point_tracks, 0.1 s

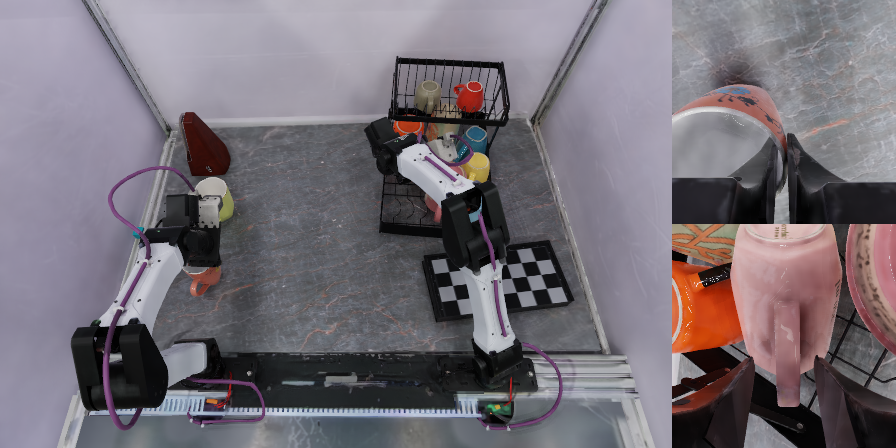R 197 -159 1073, 58 -16 80, 28 96 0, 47. L -288 85 975, 8 7 99, 100 3 -8, 7. Camera 965, -5 -49 -87
0: (389.3, 165.8, 0.977)
1: (407.2, 151.4, 1.073)
2: (414.3, 175.7, 1.073)
10: (194.6, 260.4, 0.856)
11: (221.2, 259.9, 0.974)
12: (210.2, 259.5, 0.976)

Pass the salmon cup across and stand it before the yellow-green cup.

0: (389.7, 167.8, 0.982)
1: (408.7, 162.1, 1.081)
2: (410.9, 169.6, 1.081)
10: (195.9, 260.0, 0.859)
11: (227.9, 259.3, 0.976)
12: (205.0, 258.3, 0.980)
